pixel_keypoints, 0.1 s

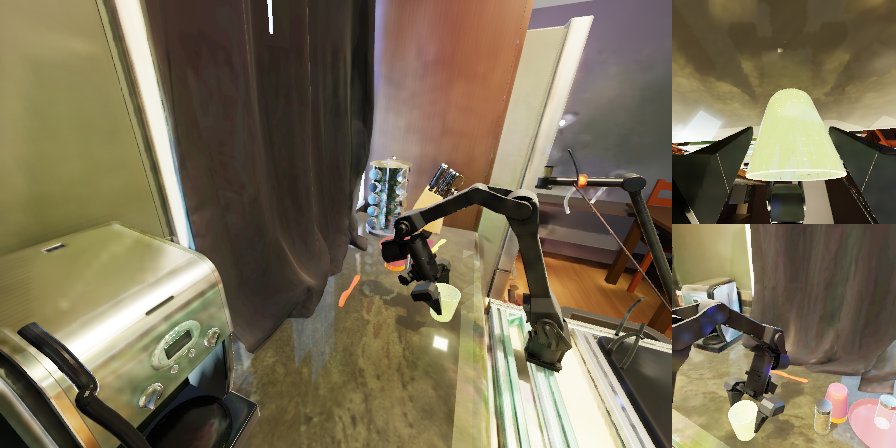R 297 216 703, 42 90 7, 56 -32 76, 86. Camera 523, 0 -92 -39

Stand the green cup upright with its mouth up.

R592538473596614493606584494
